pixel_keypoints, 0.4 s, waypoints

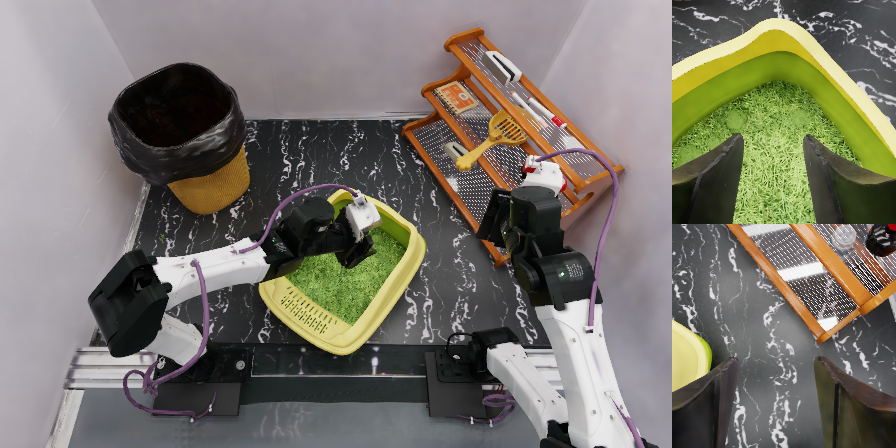R 322 -7 791, 19 -45 87, 97 19 -12, 55. L 71 38 887, 86 -9 51, 35 83 -44, 45. Camera 956, -1 -50 -86

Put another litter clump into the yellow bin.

R678542500644489501687500500 L508558661555589620555547618
